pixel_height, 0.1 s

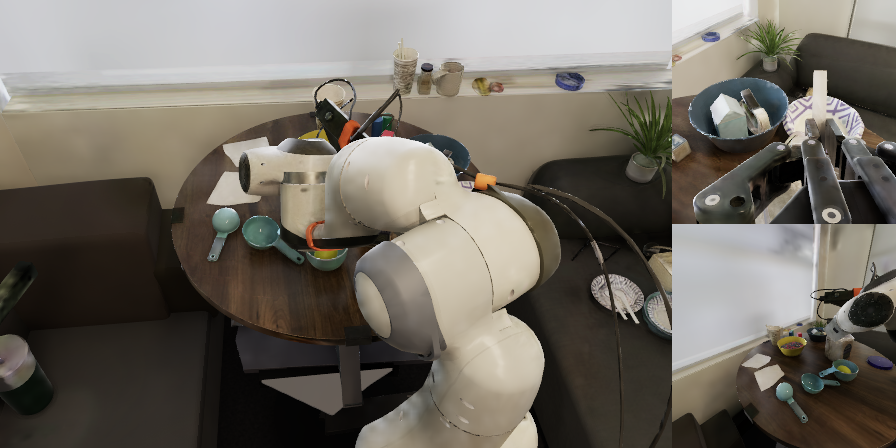R 123 709 872, 81 34 48, 51 0 -86, 12. Camera 897, 0 71 70, 100 0 0

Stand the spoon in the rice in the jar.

R397165188500500501528
